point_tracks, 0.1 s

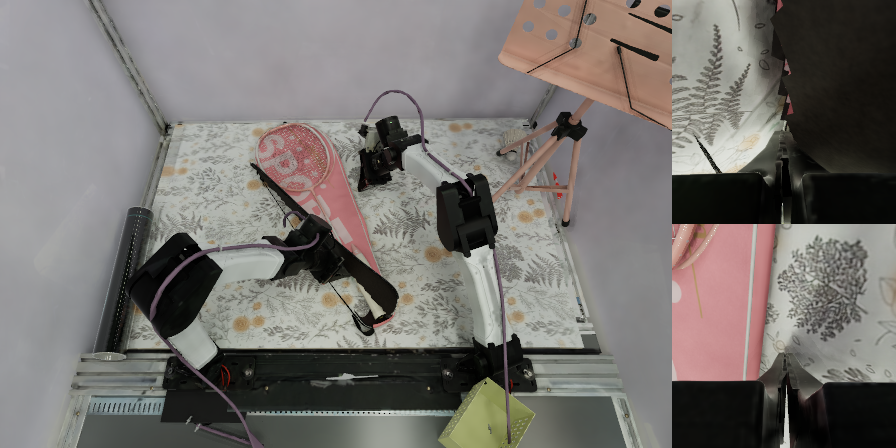R 69 -107 1149, -52 14 84, 83 -14 54, 0. L 24 115 1010, 51 12 85, 65 -71 -28, 0. Camera 955, -3 -51 -86
0: (387.4, 175.5, 1.048)
1: (357.7, 186.2, 1.144)
2: (363.4, 185.6, 1.155)
10: (319.2, 269.4, 0.908)
11: (348.3, 268.1, 1.007)
12: (342.9, 273.6, 1.013)

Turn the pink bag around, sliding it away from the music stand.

0: (384.4, 174.0, 1.038)
1: (354.6, 184.1, 1.133)
2: (360.4, 183.6, 1.144)
10: (319.2, 269.5, 0.908)
11: (348.3, 268.1, 1.007)
12: (342.8, 273.7, 1.013)
